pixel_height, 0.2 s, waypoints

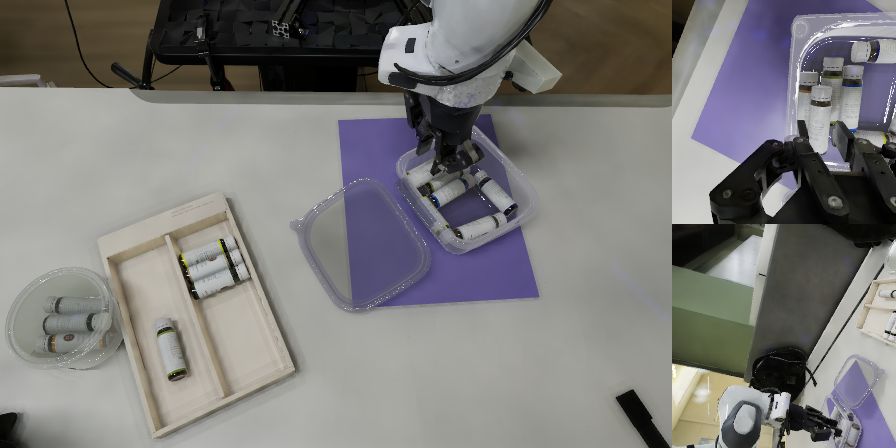R 141 544 394, 2 100 8, 53 6 -85, 32. Camera 617, 1 89 46, 100 -1 0

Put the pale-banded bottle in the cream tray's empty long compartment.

R431168051499500500499
